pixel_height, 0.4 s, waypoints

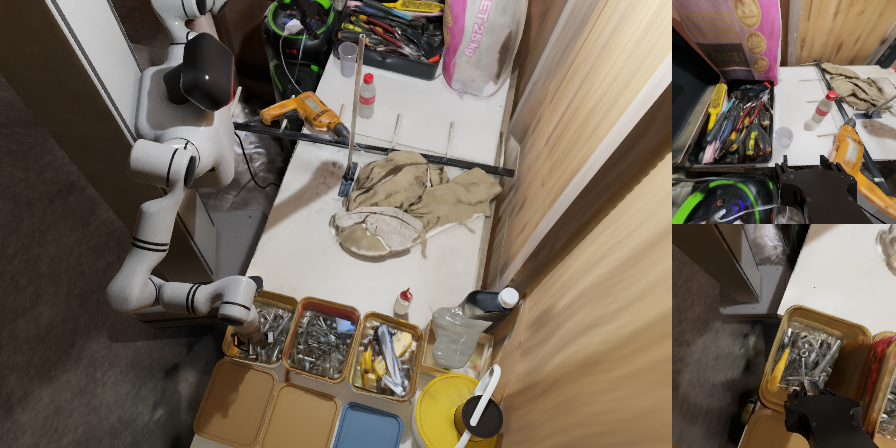R -187 1262 305, 0 100 0, 99 0 10, 18. L -51 1128 1229, 51 85 -15, -31 1 -95, 64. Camera 1327, 0 89 45, 100 0 0

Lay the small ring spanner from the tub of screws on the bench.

R258348043500500500499
